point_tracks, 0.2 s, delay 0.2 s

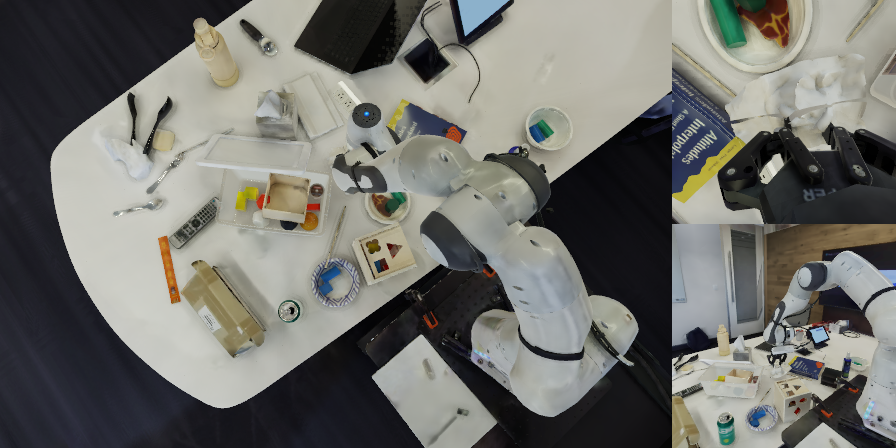R 68 -194 1273, 0 18 98, -95 31 -6, 41. Camera 1296, 0 -18 -98
0: (359.9, 148.8, 1.155)
1: (366.7, 159.9, 1.275)
2: (348.5, 165.6, 1.271)

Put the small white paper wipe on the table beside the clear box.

0: (366.0, 161.3, 1.137)
1: (365.8, 172.3, 1.256)
2: (360.3, 176.2, 1.254)
